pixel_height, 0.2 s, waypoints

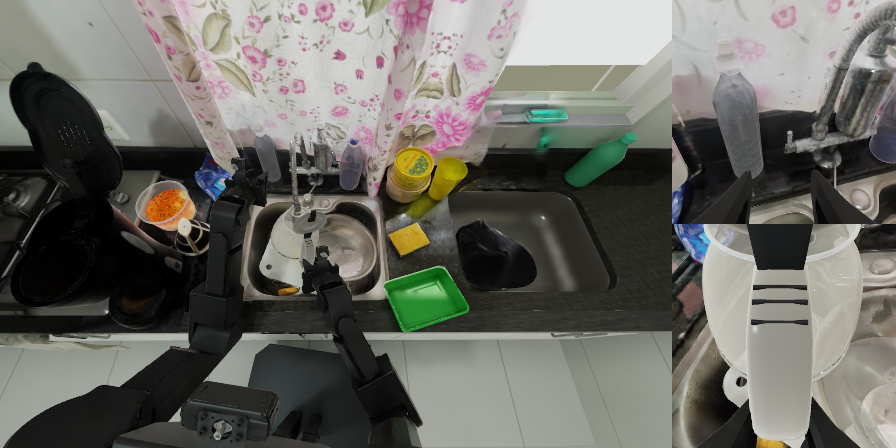R -79 740 256, -45 49 75, 89 30 34, 26. L -214 599 461, 22 30 93, 97 1 -23, 34. Base. Camera 832, 0 89 45, 100 0 0

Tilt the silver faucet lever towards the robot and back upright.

R311261092505500490474 L264172216492501502501 B500500500
